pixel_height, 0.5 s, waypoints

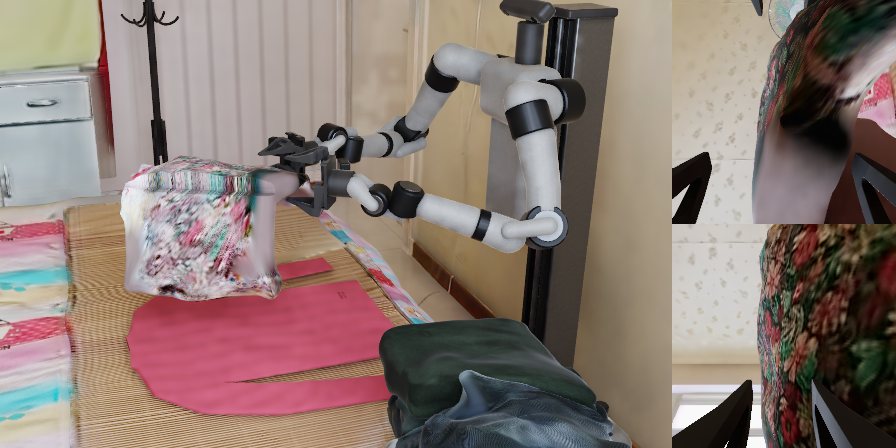R -162 553 1789, -82 0 -57, 0 100 0, 36. L -95 553 1671, -95 1 30, 1 100 1, 89. Camera 910, 0 36 93, 100 0 0

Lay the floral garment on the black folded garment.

R264162357500500500464 L281178358500500501501
